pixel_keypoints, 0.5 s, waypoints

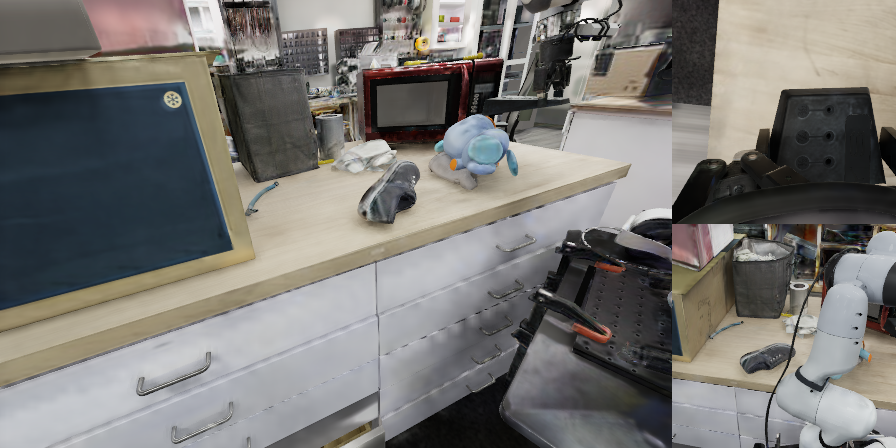R 621 -345 784, 16 93 34, -86 30 -41, 79. Camera 283, -9 -87 -48

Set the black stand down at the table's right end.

R730310501724374505714379528
